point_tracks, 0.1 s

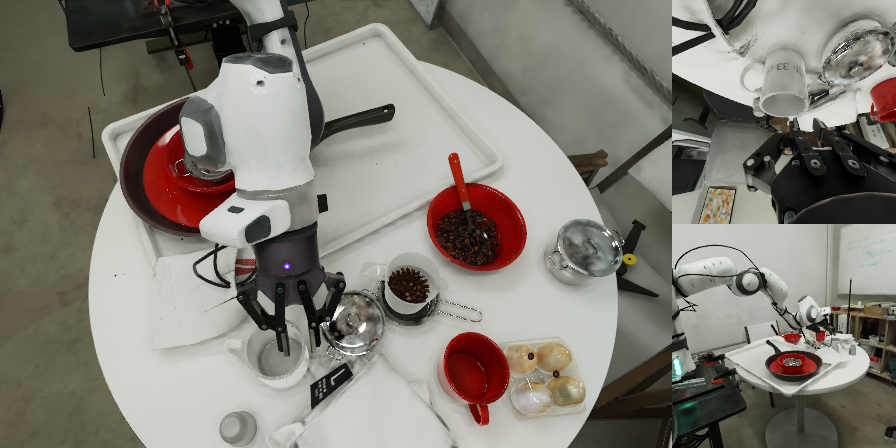R -47 152 548, 8 93 35, 99 -11 7, 30. Camera 688, 1 -46 -89
0: (288.0, 258.3, 0.506)
1: (279.6, 346.0, 0.547)
2: (318.7, 340.9, 0.550)

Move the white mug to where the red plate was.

0: (287.5, 256.9, 0.507)
1: (278.9, 344.0, 0.548)
2: (318.0, 338.9, 0.552)
